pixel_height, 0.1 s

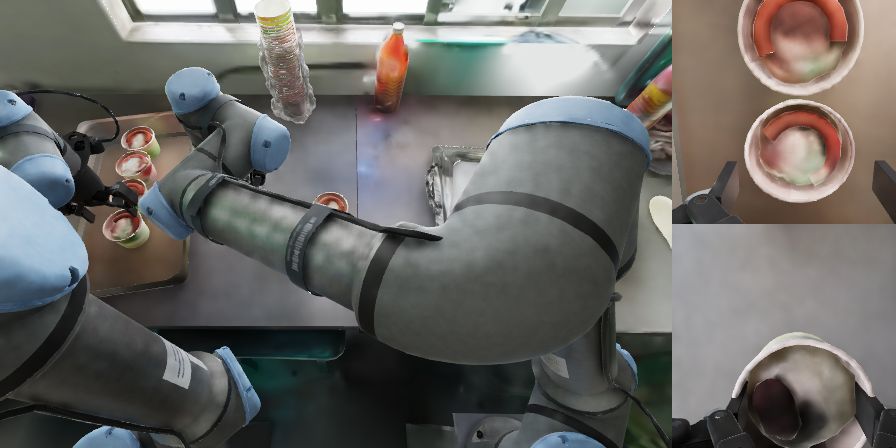R -218 640 419, 0 100 0, -11 0 -99, 69. L -509 657 391, 0 100 0, 99 0 16, 88. Camera 748, -1 87 49, 100 1 0

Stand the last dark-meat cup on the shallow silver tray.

R254197123500500500501 L125214100500500500500
